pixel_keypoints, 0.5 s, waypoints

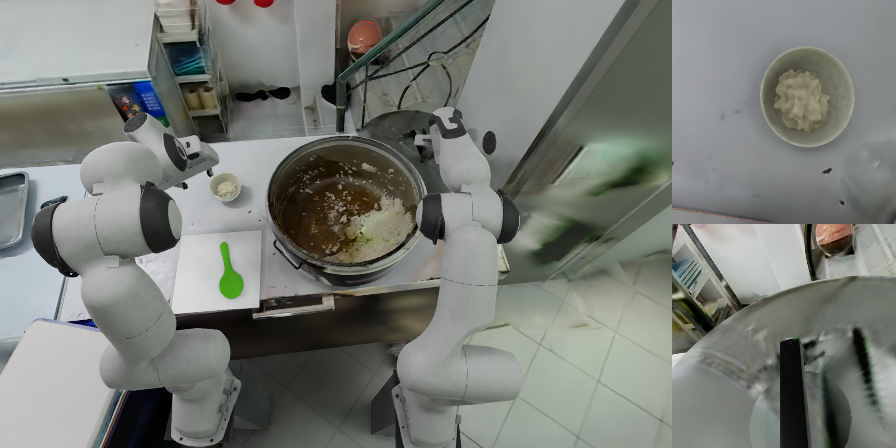R 340 -293 1434, -41 -19 89, 91 0 42, 39. L -430 -138 1236, 23 40 89, 90 -44 -4, 76. Camera 1478, 2 -50 -86

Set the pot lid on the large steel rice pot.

R603381555575375547591377551 L339402500377422500347445500
